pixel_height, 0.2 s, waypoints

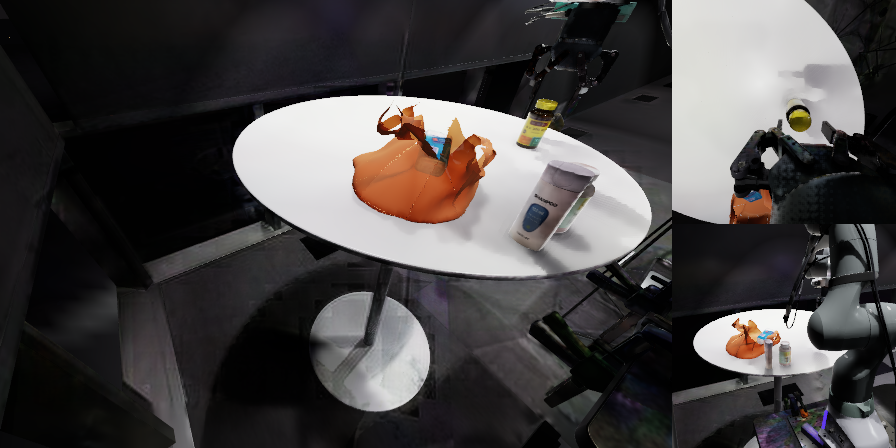R 492 142 651, 0 100 0, 78 0 -63, 72. Camera 253, 2 62 78, 100 -4 0

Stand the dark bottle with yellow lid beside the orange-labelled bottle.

R540117072500499500500
